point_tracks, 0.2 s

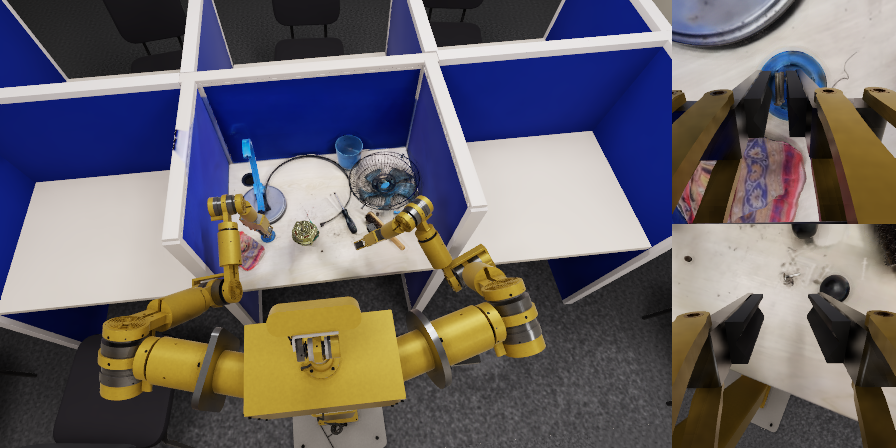R 102 79 1499, -27 23 94, 89 -31 33, 35. L -287 35 1589, 3 26 96, 96 25 -10, 12. Camera 1444, -2 -46 -89
0: (374.0, 238.7, 1.387)
1: (356.4, 247.1, 1.490)
2: (369.0, 242.3, 1.508)
10: (258.3, 224.9, 1.473)
11: (268.8, 233.7, 1.587)
12: (261.2, 231.7, 1.590)

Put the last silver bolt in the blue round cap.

0: (374.0, 238.7, 1.387)
1: (356.2, 247.1, 1.490)
2: (369.2, 242.3, 1.508)
10: (257.1, 222.5, 1.452)
11: (267.9, 231.4, 1.566)
12: (259.9, 229.3, 1.569)
